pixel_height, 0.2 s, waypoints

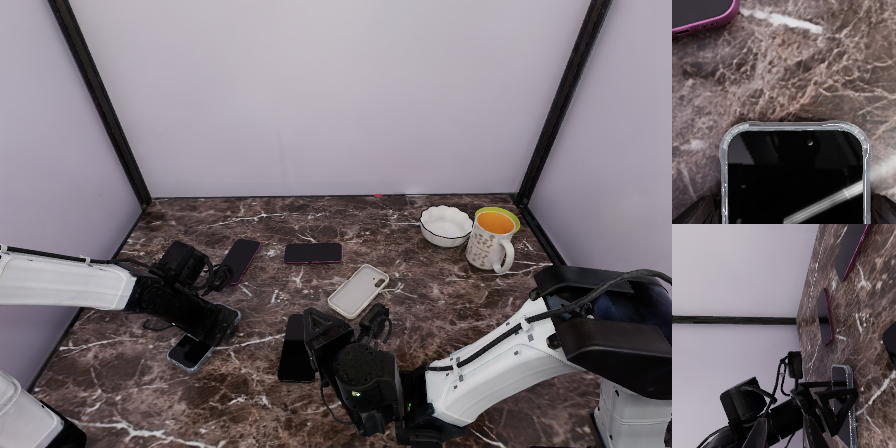R -45 510 362, -48 11 87, 12 99 -6, 23. L -266 652 453, 18 91 37, 89 0 -46, 92. Camera 666, -1 64 76, 100 1 0

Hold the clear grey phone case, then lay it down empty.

R312319156500500500499 L213323014500500500501
